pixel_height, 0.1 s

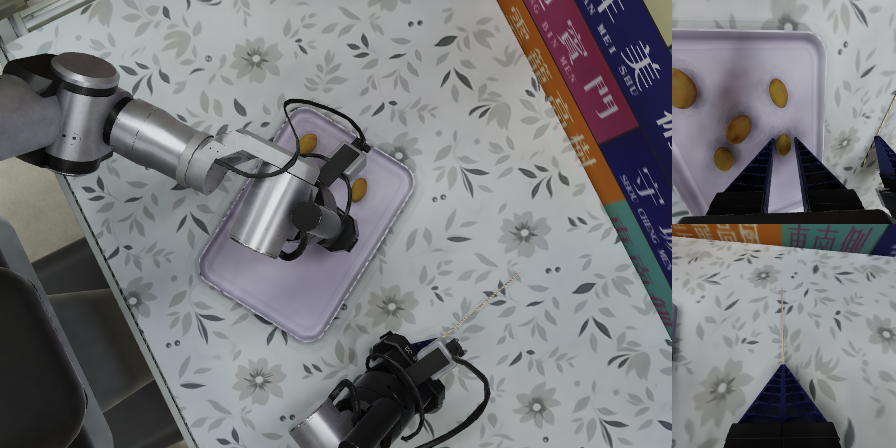R 160 1297 -114, 56 69 46, 63 0 -77, 1. L 5 1279 57, 28 96 -3, 79 -25 -57, 31. Camera 1307, 1 100 5, 100 -1 0

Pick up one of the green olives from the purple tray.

R438342011500500500499 L334227023500500500494
